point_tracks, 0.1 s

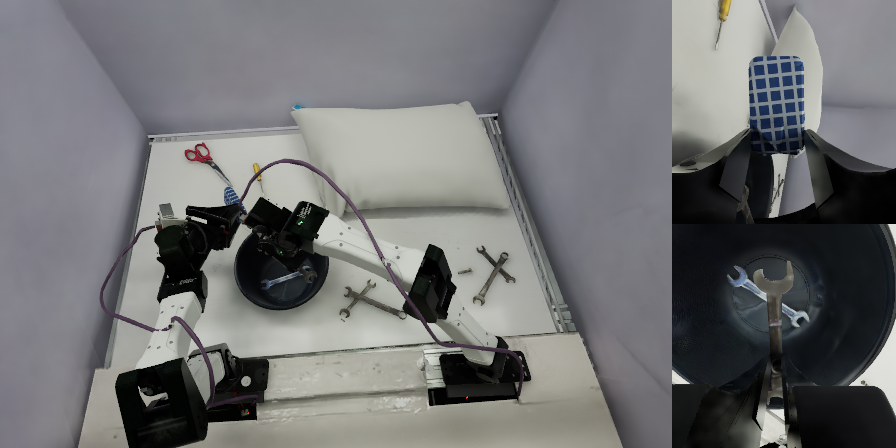R -106 92 903, -29 26 92, 57 -72 39, 12. L -246 -22 912, 19 -71 68, 22 -64 -73, 53. Camera 969, -1 -47 -88
0: (302.3, 253.3, 0.792)
1: (287.5, 267.8, 0.897)
2: (295.6, 257.7, 0.909)
10: (213.1, 252.7, 0.831)
11: (234.0, 204.6, 0.886)
12: (233.2, 224.6, 0.939)

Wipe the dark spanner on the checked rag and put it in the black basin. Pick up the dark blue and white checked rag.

0: (297.9, 258.9, 0.828)
1: (287.0, 272.2, 0.934)
2: (291.7, 265.8, 0.942)
10: (204.4, 244.1, 0.826)
11: (222.0, 200.6, 0.894)
12: (221.8, 209.3, 0.917)
